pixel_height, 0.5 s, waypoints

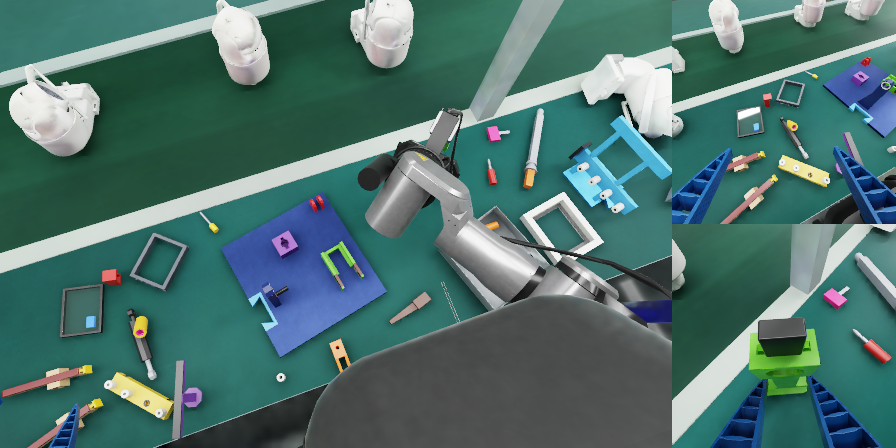R 195 821 432, 34 71 62, 88 -1 -48, 38. L -393 641 -32, 7 59 81, 100 -2 -7, 101. Camera 878, 0 94 33, 100 0 0

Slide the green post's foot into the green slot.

R434155046500500500499
